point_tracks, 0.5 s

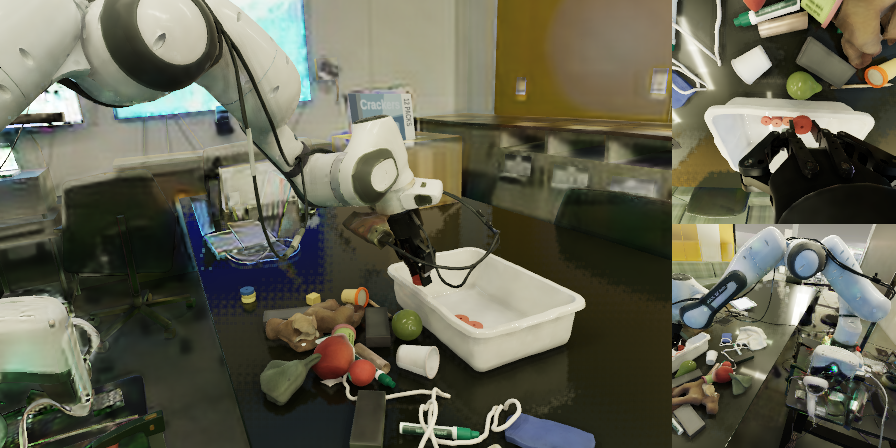R 176 109 919, 34 86 39, -41 -24 88, 34. Camera 528, -7 -95 -30
0: (404.8, 227.2, 0.872)
1: (428.5, 281.2, 0.895)
2: (413.6, 272.3, 0.943)

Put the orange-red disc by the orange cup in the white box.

0: (435.2, 235.1, 0.834)
1: (453.5, 287.2, 0.875)
2: (447.2, 283.1, 0.893)
